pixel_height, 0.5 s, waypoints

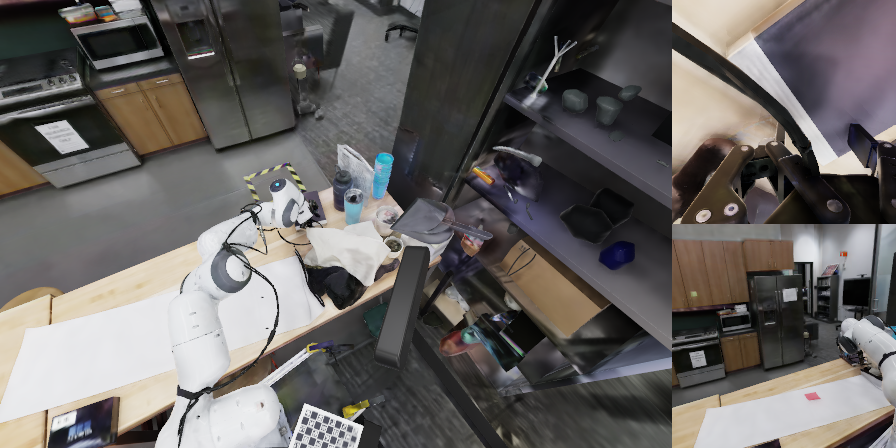R -96 1093 769, 35 92 15, 28 -26 92, 58. Camera 1116, 0 82 57, 100 0 0

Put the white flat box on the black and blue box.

R312215030517456510485
